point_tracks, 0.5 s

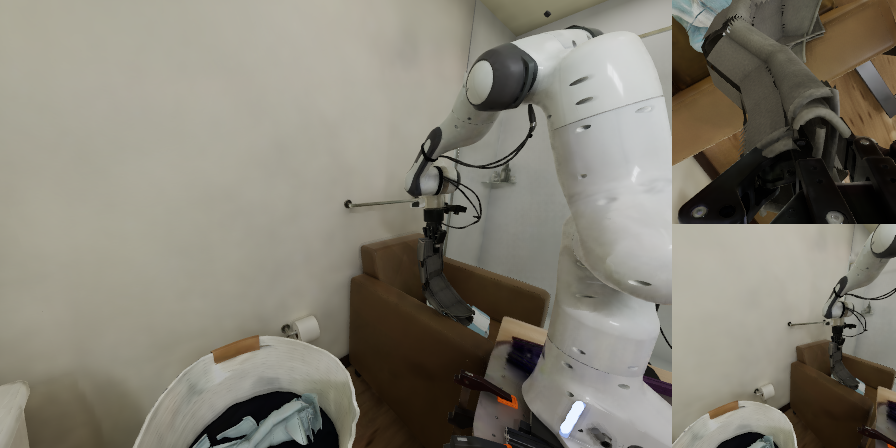R 399 103 896, 8 99 12, 13 11 -99, 23. Camera 446, 1 -97 -22
0: (433.6, 220.0, 0.881)
1: (431.3, 248.2, 0.917)
2: (437.4, 250.6, 0.875)

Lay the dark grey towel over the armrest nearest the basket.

0: (416.0, 230.9, 0.957)
1: (418.4, 258.1, 0.967)
2: (421.2, 258.6, 0.947)
